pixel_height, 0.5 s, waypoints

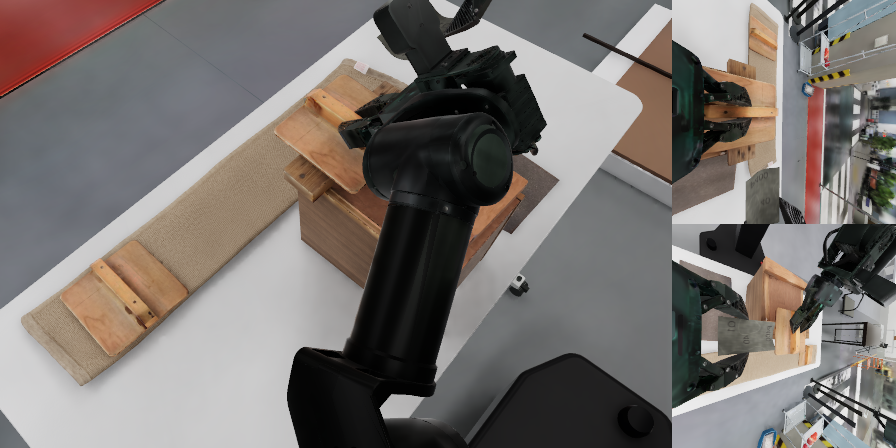R 123 486 623, -48 74 -48, -75 -5 66, 64. L 20 527 479, -53 67 51, 67 -3 74, 19. Camera 780, 0 85 52, 100 0 0

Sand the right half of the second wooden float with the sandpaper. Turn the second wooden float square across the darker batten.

R422026298501500500489 L353125250500499502481
